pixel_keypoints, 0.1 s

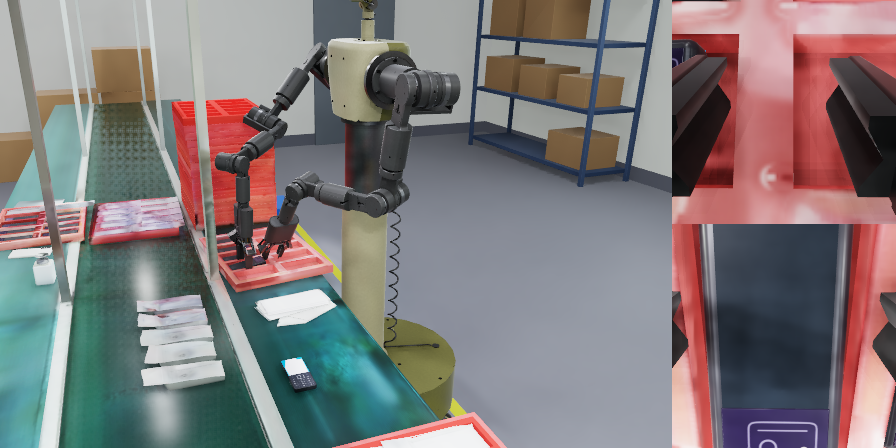R -310 132 2022, -3 94 33, -46 -30 83, 70. L -220 105 2060, -28 58 76, 89 -14 43, 40. Base. Camera 849, 0 -94 -34

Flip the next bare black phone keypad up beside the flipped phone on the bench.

R409508500414566498404550502 L444514499446540500427545497 B500500500
